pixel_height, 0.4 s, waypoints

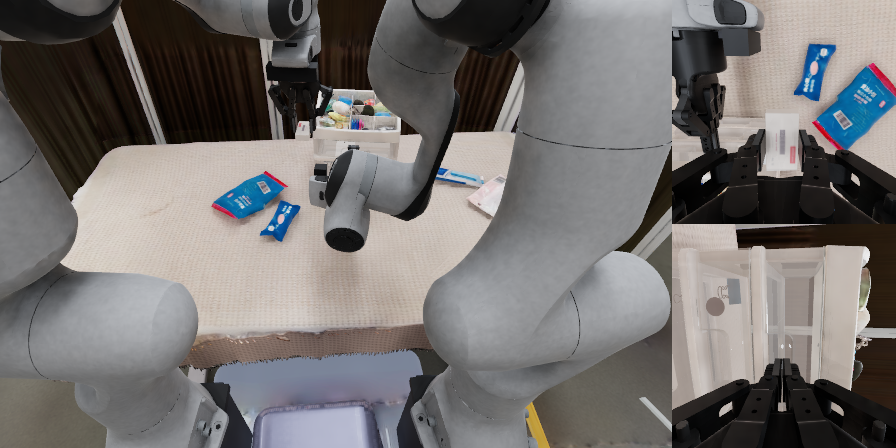R 42 540 761, 9 15 99, 2 -99 14, 1. L -74 428 725, 0 100 0, -100 0 8, 28. Camera 695, 0 72 70, 100 0 0

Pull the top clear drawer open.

R354155159500499500499 L303123267500499500472
